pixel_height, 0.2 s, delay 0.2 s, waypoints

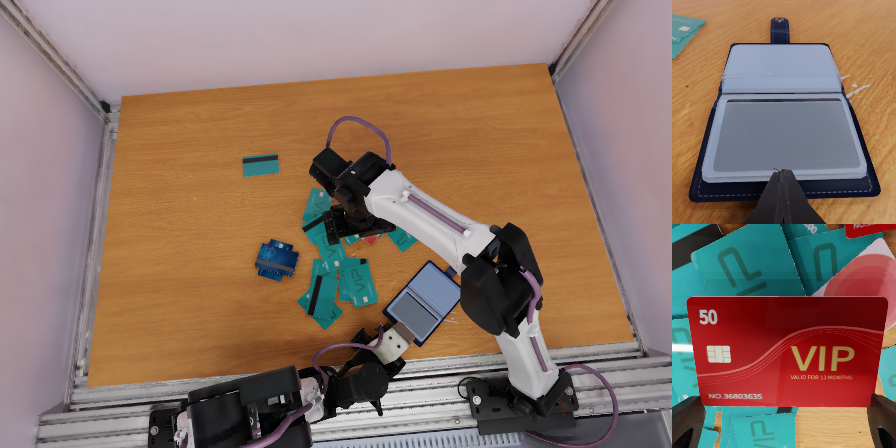R 34 802 278, 1 100 1, 98 -2 21, 84. L 113 848 84, 65 42 63, 70 -1 -71, 0. Camera 864, -2 94 34, 100 2 0

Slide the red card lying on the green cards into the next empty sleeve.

R374248072499532502497 L397330004497501504500
